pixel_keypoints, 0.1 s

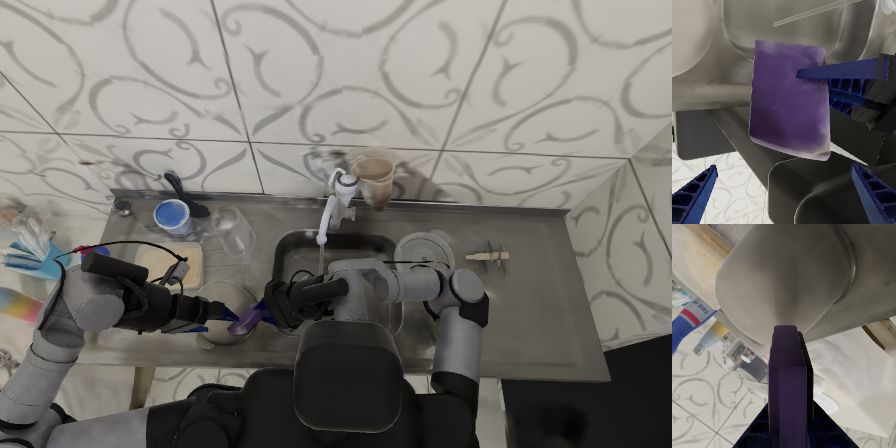R -191 218 909, -73 26 64, 45 88 15, 17. L -256 219 819, 51 33 79, 85 -34 -41, 94. Camera 1128, 2 -48 -88

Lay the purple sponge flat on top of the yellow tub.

R453625498418626498424641496 L338636497405638495366657499
